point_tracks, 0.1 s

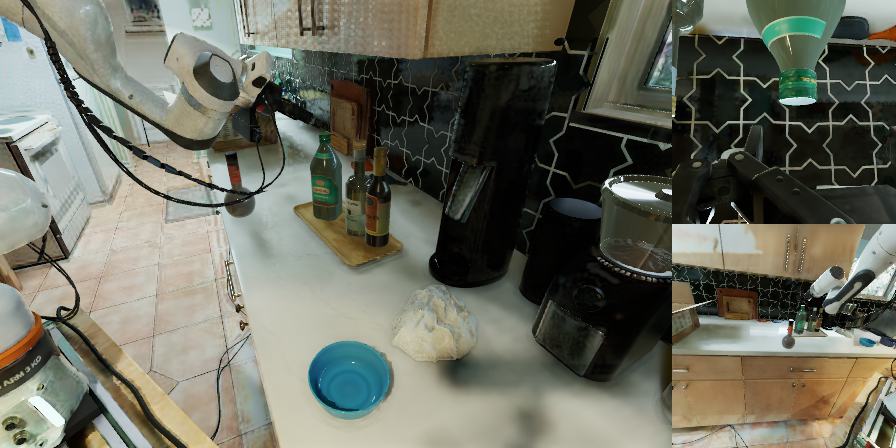R -58 -262 850, 75 22 62, -50 -43 75, 88. Camera 468, -3 -87 -50
0: (272.2, 100.3, 0.775)
1: (323.0, 126.0, 0.810)
2: (304.0, 117.3, 0.891)

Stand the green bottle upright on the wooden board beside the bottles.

0: (256.4, 102.4, 0.754)
1: (308.0, 131.9, 0.785)
2: (291.2, 123.1, 0.869)
